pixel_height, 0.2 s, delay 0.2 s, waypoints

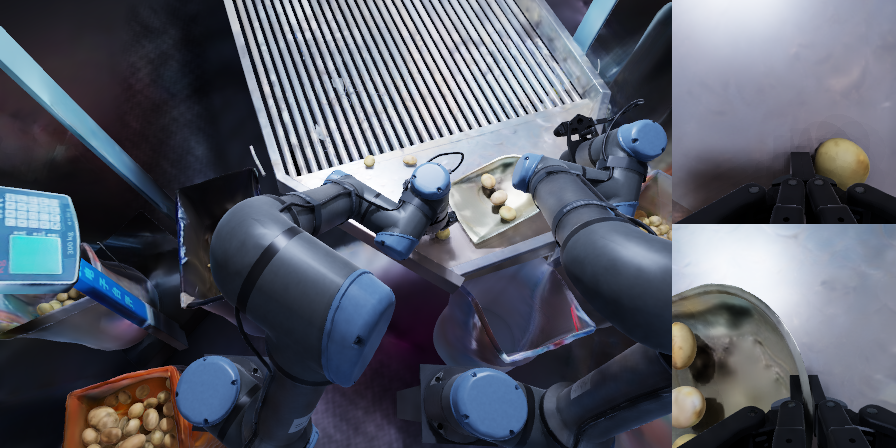R 521 916 535, -11 94 31, 97 4 22, 7. L 244 995 409, 21 98 5, 95 -21 21, 1. Camera 1014, 0 92 40, 100 0 0

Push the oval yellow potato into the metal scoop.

R540181097504507491493 L440232017504500479499
